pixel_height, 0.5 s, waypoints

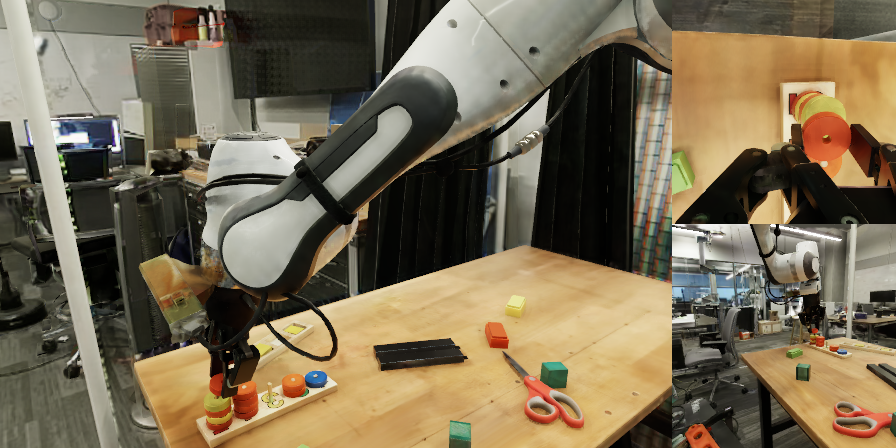R -164 361 553, -20 98 10, -56 -20 80, 35. Camera 447, -1 25 97, 100 2 0

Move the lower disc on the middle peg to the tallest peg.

R222384080502501502465
